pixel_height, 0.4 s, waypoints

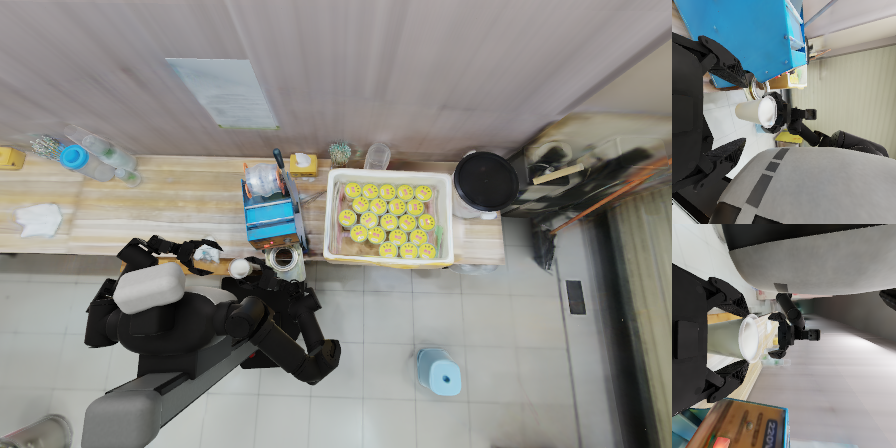R -429 1161 70, -94 0 35, 35 0 94, 77. L -503 1142 90, 90 30 -30, -32 0 -95, 92. Camera 1456, -1 98 22, 100 1 0

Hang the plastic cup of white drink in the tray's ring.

R270258293500549500497 L220262314500500500499
